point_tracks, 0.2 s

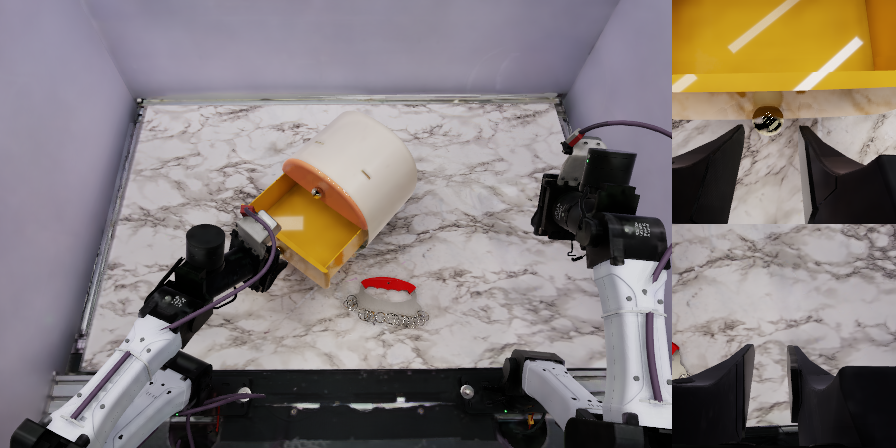R 364 -10 828, 4 -25 97, 100 6 -3, 26. L -117 61 912, 62 -36 70, 73 58 -35, 43. Camera 965, 0 -49 -87
0: (575.5, 237.2, 0.712)
1: (531.6, 217.5, 0.829)
2: (558.4, 219.0, 0.828)
10: (226.2, 283.5, 0.828)
11: (286.6, 265.8, 0.901)
12: (263.9, 245.8, 0.923)

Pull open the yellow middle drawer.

0: (575.5, 237.1, 0.712)
1: (531.6, 217.4, 0.829)
2: (558.5, 218.8, 0.828)
10: (228.1, 277.3, 0.824)
11: (287.0, 256.8, 0.898)
12: (265.4, 238.6, 0.917)
